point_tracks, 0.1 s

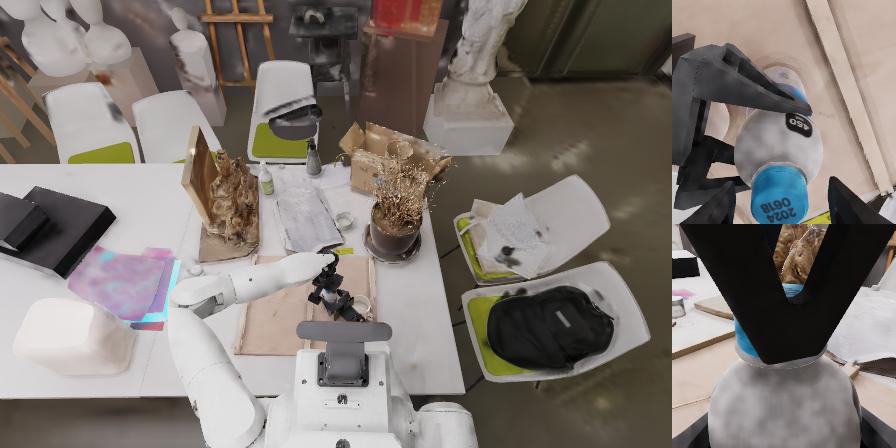R -29 278 1515, -69 -58 44, 73 -56 40, 60. L -32 245 1454, -1 56 83, -88 -39 26, 49. Camera 1552, 1 -57 -82
0: (350.1, 314.9, 1.462)
1: (321.2, 300.8, 1.499)
2: (336.1, 287.9, 1.531)
10: (327.2, 274.1, 1.355)
11: (319.6, 284.6, 1.463)
12: (335.5, 292.5, 1.446)

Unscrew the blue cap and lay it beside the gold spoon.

0: (350.1, 314.9, 1.461)
1: (325.0, 297.5, 1.507)
2: (332.3, 291.2, 1.522)
10: (327.8, 274.9, 1.358)
11: (325.0, 287.7, 1.460)
12: (331.2, 290.8, 1.453)
